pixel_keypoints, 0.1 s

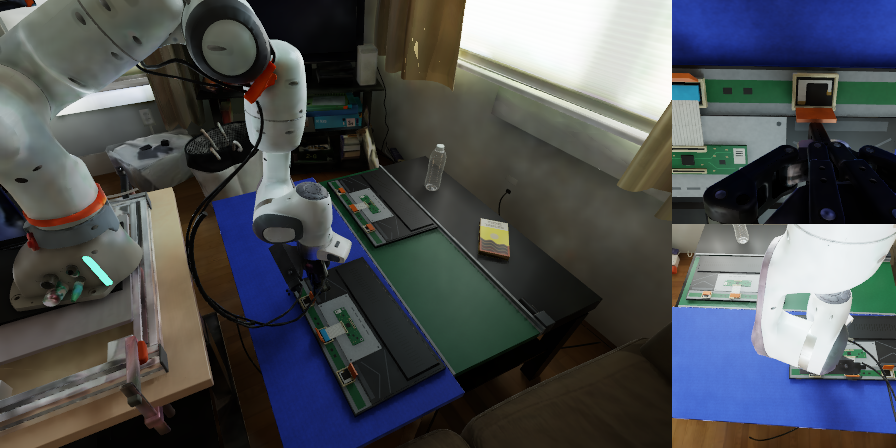R -53 189 989, -1 76 65, -44 -59 68, 0. Camera 856, 0 -75 -66

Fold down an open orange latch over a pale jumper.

R475560496478610494475599500
